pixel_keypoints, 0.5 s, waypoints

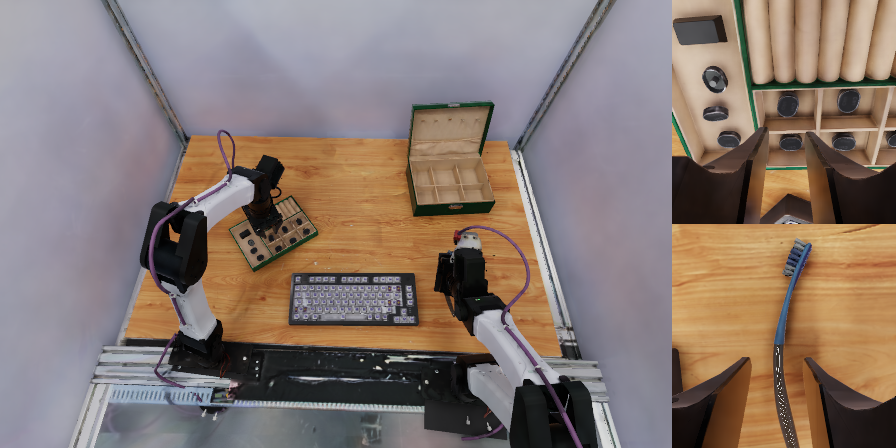R 295 137 966, 8 -28 96, 100 7 -6, 40. L -191 20 1040, -12 33 94, 86 -45 26, 27. Camera 954, -3 -51 -86

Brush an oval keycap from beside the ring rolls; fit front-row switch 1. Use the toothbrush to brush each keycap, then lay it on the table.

R622610500601576500621579500 L430488503439505502427514504
